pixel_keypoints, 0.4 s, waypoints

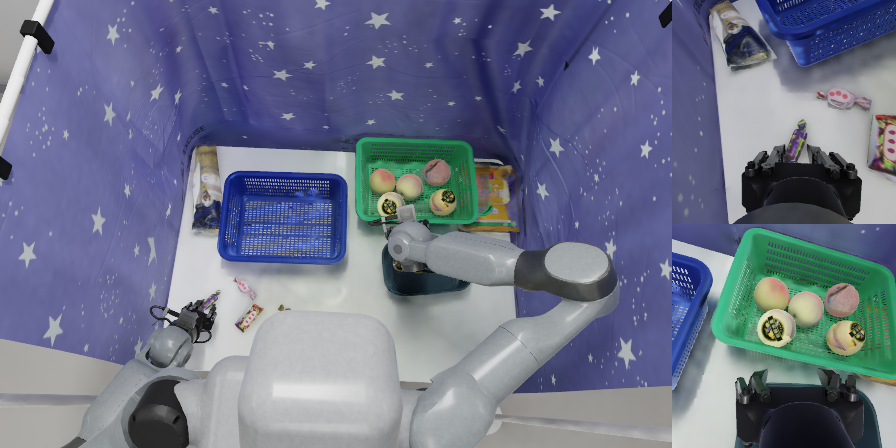R 195 9 1360, 9 -11 99, 97 -22 -12, 73. L -367 230 1404, 5 -23 97, 91 40 5, 35. Camera 1416, 1 -34 -94

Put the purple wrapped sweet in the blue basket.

R565540501549537499574527503 L359645494378622495368615495
